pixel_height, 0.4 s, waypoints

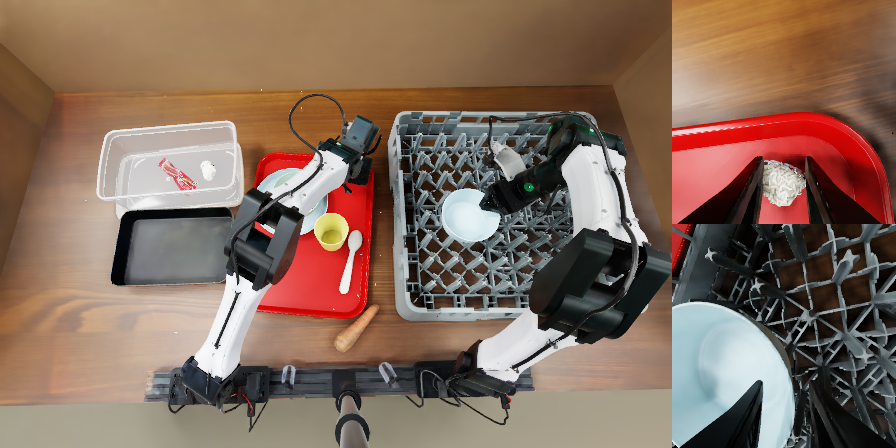R 325 721 323, -33 94 9, 82 24 51, 33. L 35 843 467, 9 90 42, 97 1 -23, 29. Camera 862, 0 94 35, 100 0 0

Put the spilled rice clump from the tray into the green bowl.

R490202140500500500501 L342171091502500499498
